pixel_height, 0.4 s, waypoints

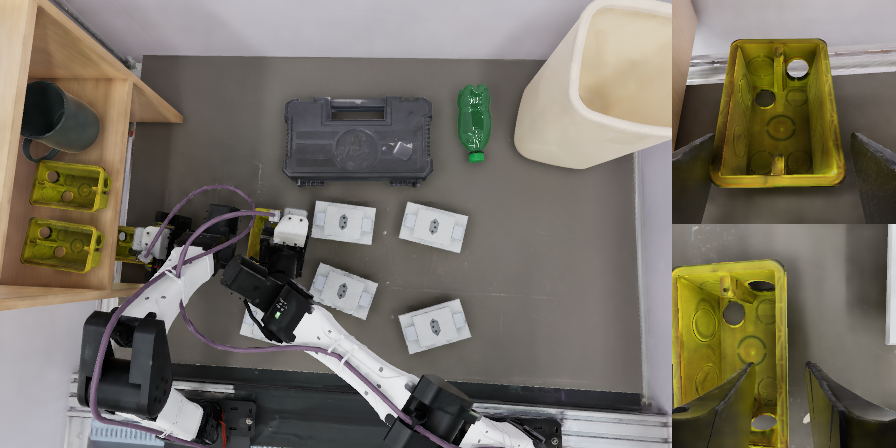R -160 815 56, -5 69 72, 97 22 -13, 34. L -439 815 49, -98 13 12, 12 -1 99, 85. Camera 861, -6 99 11, 100 6 0

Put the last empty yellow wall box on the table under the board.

R282242043499499500466 L152247046499500500499
